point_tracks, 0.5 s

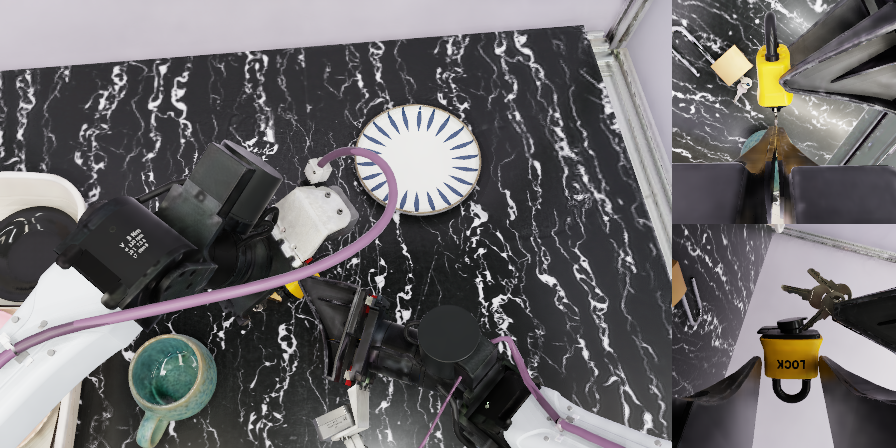R -26 79 696, -91 -22 34, -26 -30 -92, 47. L -74 68 662, 41 13 90, 53 77 -35, 2. Camera 847, -1 -42 -91
0: (413.6, 321.8, 0.656)
1: (321.9, 298.1, 0.727)
2: (304.6, 286.9, 0.666)
10: (201.2, 281.9, 0.553)
11: (273.1, 294.9, 0.658)
12: (263.0, 278.3, 0.666)

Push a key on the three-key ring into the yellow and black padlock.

0: (415.6, 318.6, 0.653)
1: (317.5, 290.1, 0.702)
2: (312.4, 286.7, 0.683)
10: (185.1, 310.1, 0.584)
11: (266.3, 305.5, 0.683)
12: (257.2, 291.5, 0.690)
